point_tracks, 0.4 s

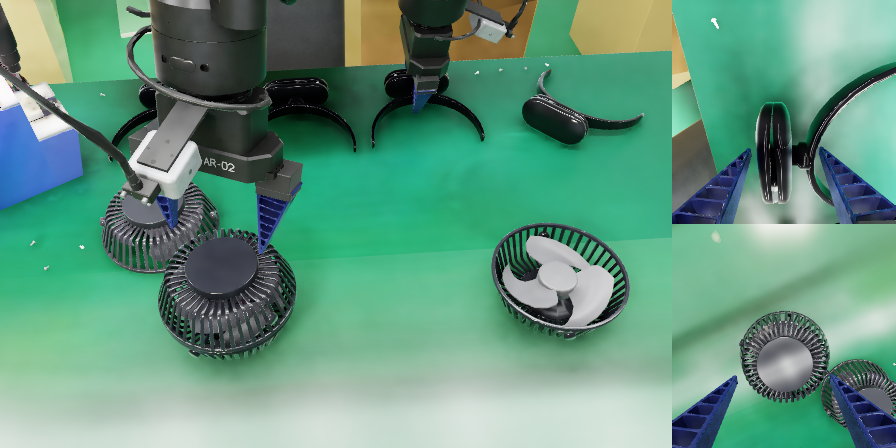R -115 7 631, -9 84 53, -94 -25 24, 94. L 117 -201 990, 1 53 85, 9 84 -53, 70. Camera 624, -1 -67 -75
0: (215.3, 114.6, 0.567)
1: (270.8, 246.5, 0.617)
2: (164.2, 217.0, 0.644)
10: (422.0, 27.3, 0.888)
11: (418.4, 112.6, 0.966)
12: (409.4, 68.4, 1.013)

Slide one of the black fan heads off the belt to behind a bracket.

0: (216.8, 129.4, 0.581)
1: (273.2, 255.8, 0.632)
2: (166.8, 228.7, 0.657)
10: (425.4, 13.4, 0.871)
11: (420.6, 101.6, 0.949)
12: (411.8, 57.2, 0.997)
